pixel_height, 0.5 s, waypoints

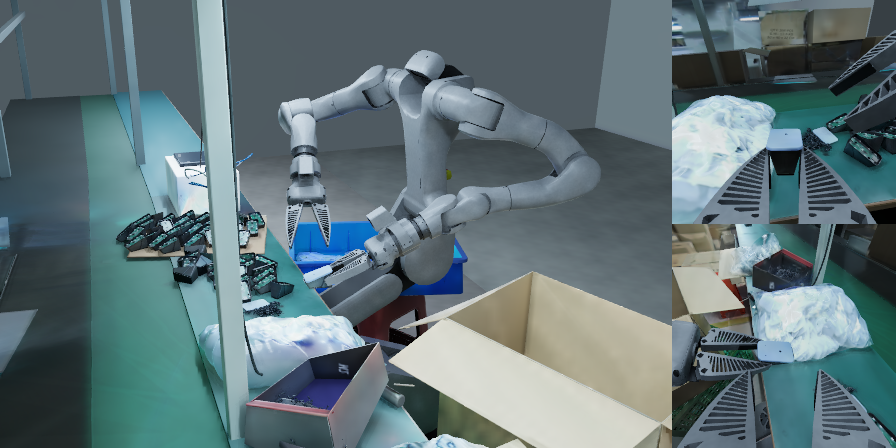R -68 642 1626, 6 70 -72, -100 2 -7, 82. L -17 703 1554, -88 41 -23, -23 5 97, 39. Camera 818, 0 34 94, 100 0 0

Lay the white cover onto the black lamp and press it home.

R306241171502501502502 L328302036506492497461
